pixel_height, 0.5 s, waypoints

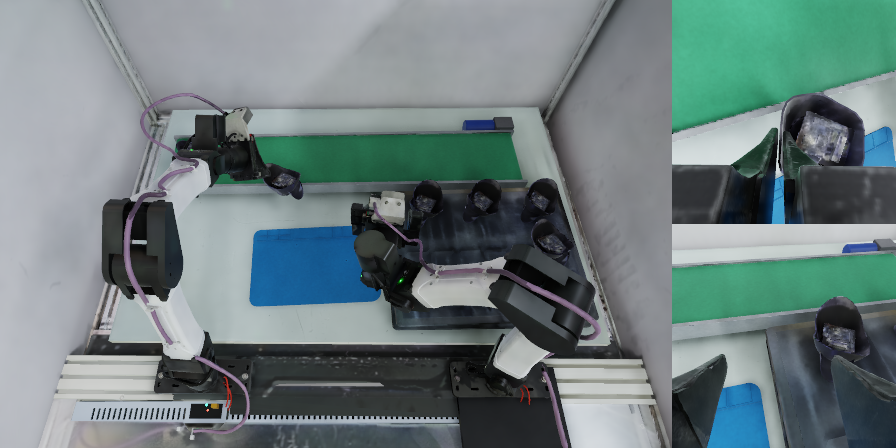R 97 791 491, 19 8 98, 98 -6 -19, 84. L -187 830 631, 45 65 61, 89 -41 -22, 3. Camera 950, -2 86 50, 100 2 0

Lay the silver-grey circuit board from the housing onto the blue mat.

R336264095482457502501 L303215108508559492497
